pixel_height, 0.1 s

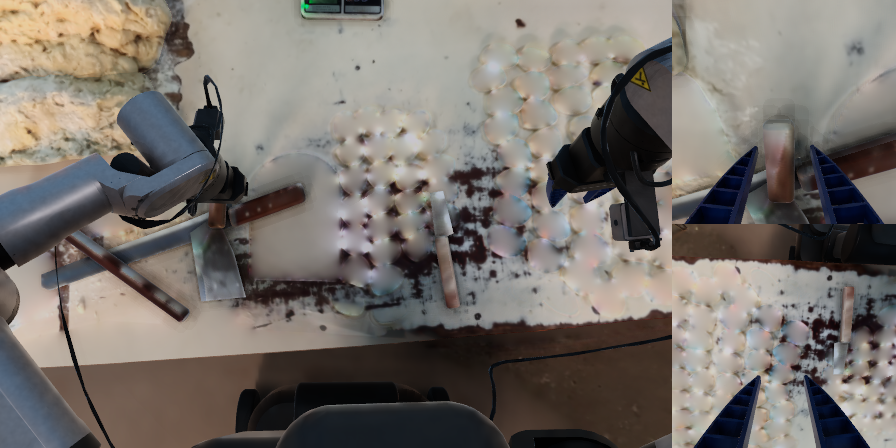R 323 690 178, 3 98 -19, -99 1 -13, 43. L -201 867 225, 0 100 5, 100 0 1, 52. Camera 892, 0 98 20, 100 0 0

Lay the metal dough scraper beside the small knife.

R571196202500500500501 L221196023500500500460
